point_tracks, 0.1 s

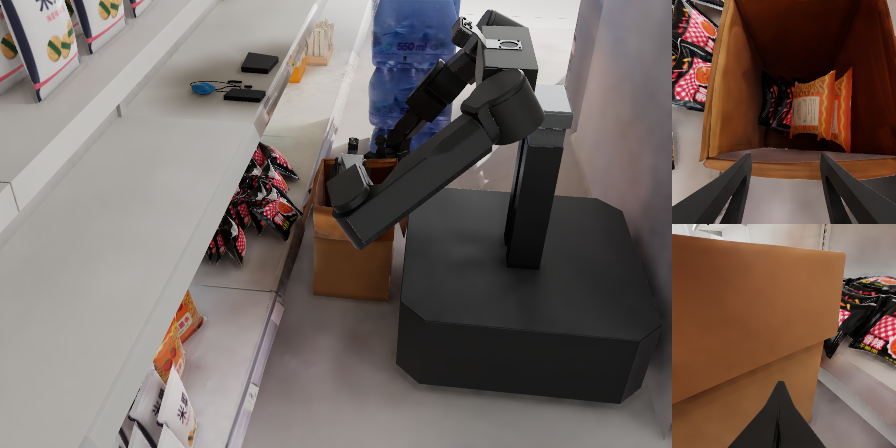R 86 -147 2236, -66 49 -57, -75 -38 55, 0. L 35 -93 1890, 0 27 96, 99 10 -3, 52. Camera 1371, 0 -83 -56
0: (387.3, 160.1, 2.304)
1: (365.9, 178.1, 2.231)
2: (361.0, 175.9, 2.242)
10: (349.9, 173.2, 1.775)
11: (362.8, 190.2, 1.889)
12: (335.6, 187.4, 1.891)

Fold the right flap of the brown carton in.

0: (388.7, 163.0, 2.307)
1: (367.4, 181.5, 2.235)
2: (362.5, 179.3, 2.246)
10: (348.2, 190.5, 1.740)
11: (362.0, 199.4, 1.859)
12: (334.5, 197.3, 1.860)
